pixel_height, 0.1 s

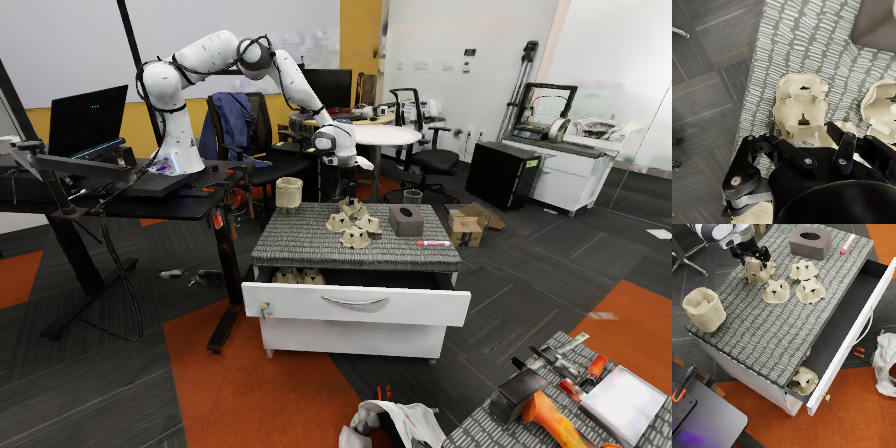R 57 532 1217, 8 100 2, 25 0 -97, 88. Camera 598, 0 47 88, 100 0 0

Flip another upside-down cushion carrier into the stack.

R350202059499499499500
